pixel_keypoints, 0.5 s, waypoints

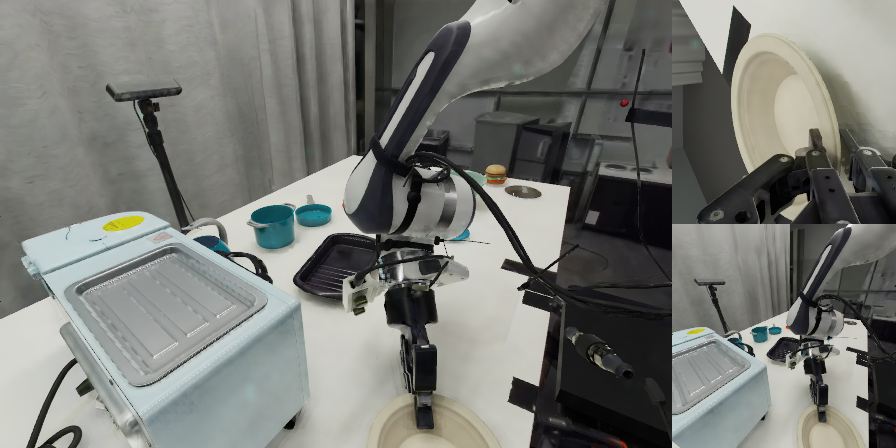R 113 252 430, 1 91 -42, 2 42 91, 17. Camera 452, -3 -89 -46

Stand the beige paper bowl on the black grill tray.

R583606431598754426592752422
